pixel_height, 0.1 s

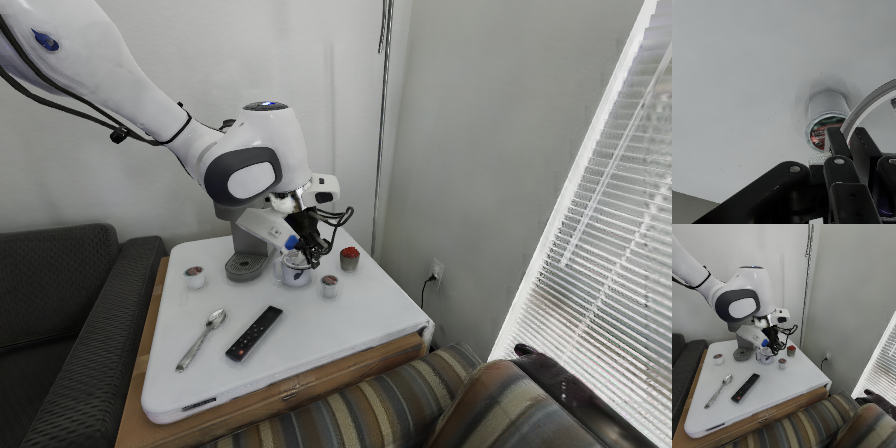R -40 357 515, 19 96 19, -74 1 67, 10. Camera 500, 2 45 89, 100 -3 0

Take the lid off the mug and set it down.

R314270138503528498490
